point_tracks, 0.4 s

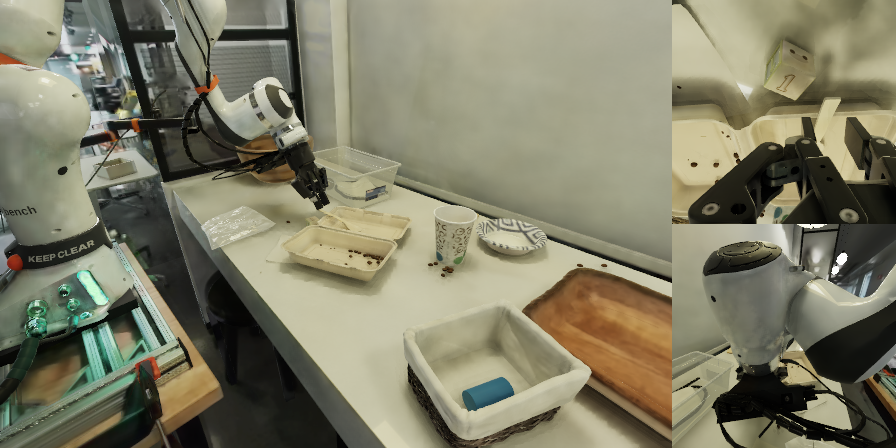R -39 -59 913, 43 89 16, 50 -38 78, 30. Camera 430, -5 -89 -45
0: (302.7, 163.3, 0.895)
1: (317.0, 206.0, 0.894)
2: (326.6, 200.1, 0.933)

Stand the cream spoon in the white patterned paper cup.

0: (302.0, 166.9, 0.906)
1: (314.7, 209.4, 0.903)
2: (324.6, 203.9, 0.942)
